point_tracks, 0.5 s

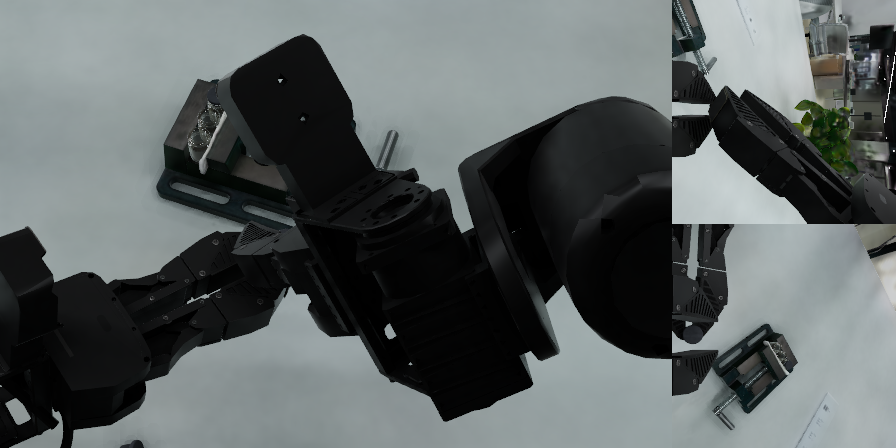R -35 3 657, -35 -9 93, 81 -54 25, 28. L -43 27 684, 78 -37 51, 59 72 -38, 11. Camera 772, 0 -47 -88
0: (347.1, 247.2, 0.545)
1: (254.5, 246.9, 0.651)
2: (312.3, 209.0, 0.663)
10: (123.5, 334.8, 0.623)
11: (287.2, 278.5, 0.678)
12: (262.6, 246.4, 0.690)

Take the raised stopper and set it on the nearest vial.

0: (345.7, 249.9, 0.546)
1: (271.0, 239.1, 0.656)
2: (295.2, 223.3, 0.661)
10: (123.5, 335.1, 0.623)
11: (282.8, 273.0, 0.681)
12: (266.8, 252.2, 0.688)
